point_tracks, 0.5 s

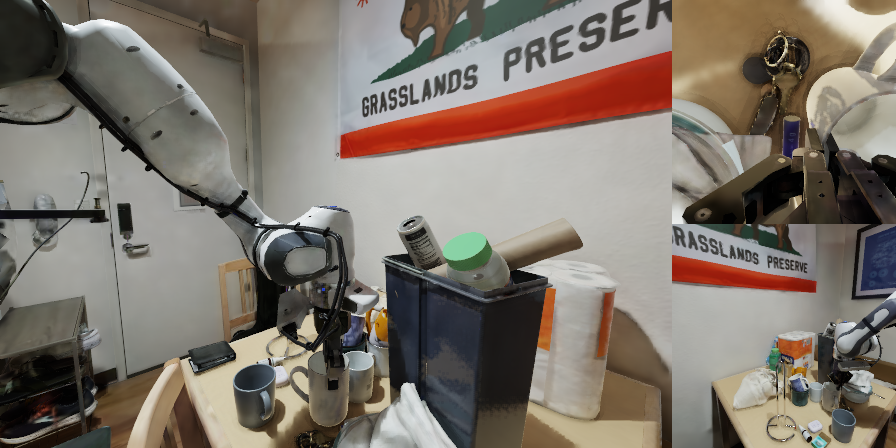R -7 312 535, 0 99 12, -16 -12 98, 6. Camera 481, 0 -99 -12
0: (332.4, 324.2, 0.521)
1: (333.3, 386.4, 0.523)
2: (331.4, 377.3, 0.548)

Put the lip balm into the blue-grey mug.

0: (324.4, 321.3, 0.531)
1: (325.1, 381.4, 0.535)
2: (324.0, 374.7, 0.554)
